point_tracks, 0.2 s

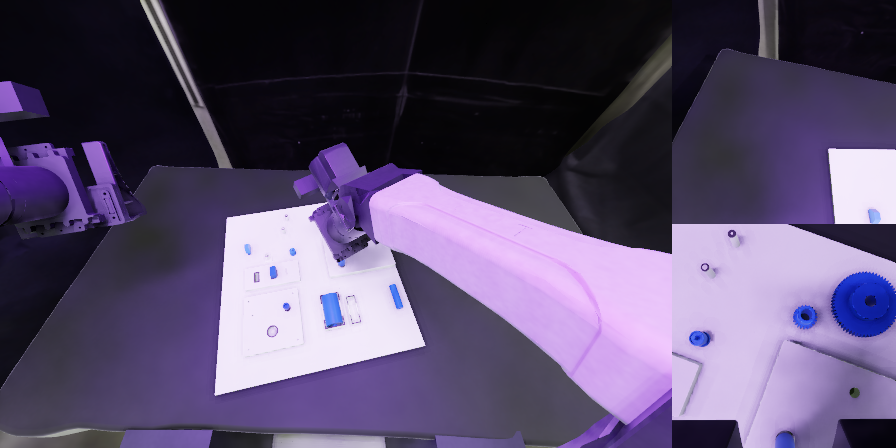R 13 64 496, -22 23 95, 85 -43 30, 13. L -336 -13 364, -15 -22 96, 98 -17 11, 73. Camera 510, 0 -57 -82
0: (360.9, 247.1, 0.382)
1: (335.5, 258.8, 0.491)
2: (348.9, 251.2, 0.501)
10: (27.3, 237.5, 0.248)
11: (146.4, 210.4, 0.369)
12: (80.0, 220.9, 0.359)

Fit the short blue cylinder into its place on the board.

0: (347.4, 252.2, 0.346)
1: (325.0, 264.0, 0.455)
2: (333.4, 258.3, 0.462)
10: (27.2, 237.6, 0.248)
11: (146.4, 210.5, 0.369)
12: (80.1, 221.1, 0.359)
